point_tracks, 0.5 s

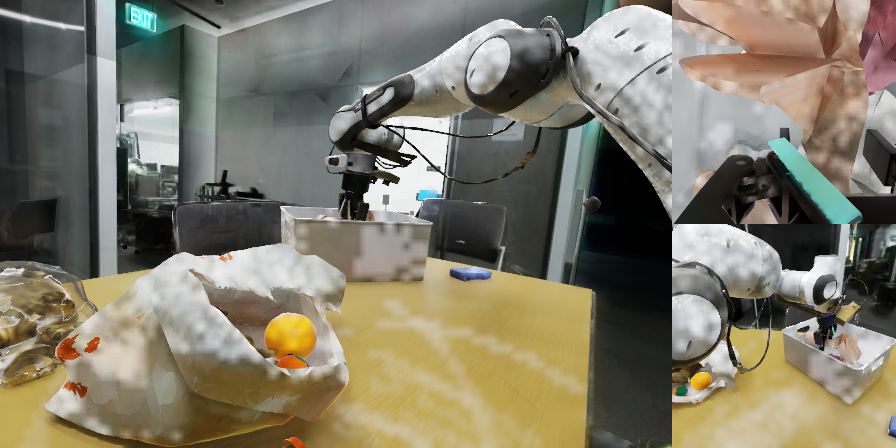R 36 19 1000, -13 96 25, 39 28 -88, 58. Camera 267, 7 -99 -13
0: (355.1, 188.6, 0.970)
1: (343.2, 226.9, 1.034)
2: (354.9, 235.3, 0.966)

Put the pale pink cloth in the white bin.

0: (355.8, 180.7, 0.965)
1: (343.9, 219.6, 1.030)
2: (355.7, 227.6, 0.962)
